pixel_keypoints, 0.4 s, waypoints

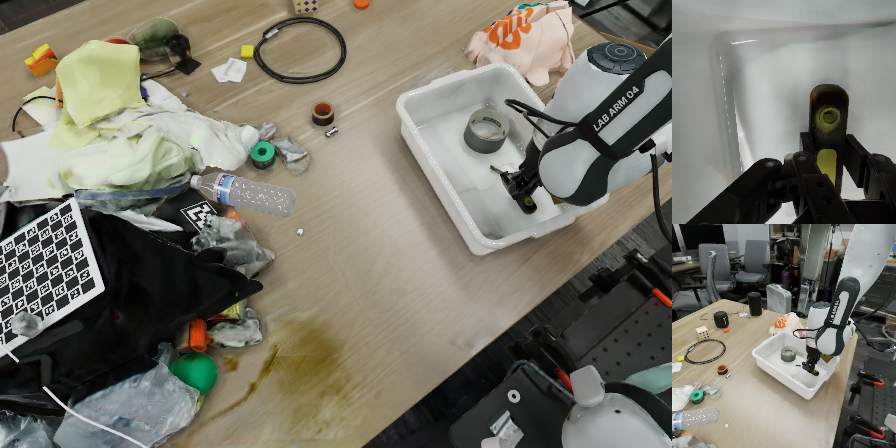R 359 -63 898, 2 45 89, -93 33 -15, 26. Camera 794, 0 -45 -89

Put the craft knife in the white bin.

R709399502689451499680456503
